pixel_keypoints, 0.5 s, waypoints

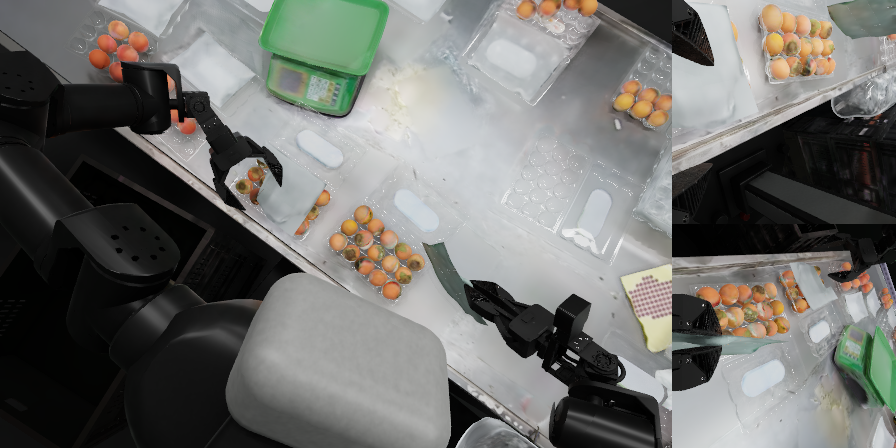R 276 128 810, -54 -46 71, 82 -47 32, 9. L -165 -54 919, 45 74 49, -82 56 -11, 92. Camera 1002, 0 -19 -98

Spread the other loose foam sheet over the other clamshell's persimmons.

R651564505599526507606517502 L400402500409485500449445500
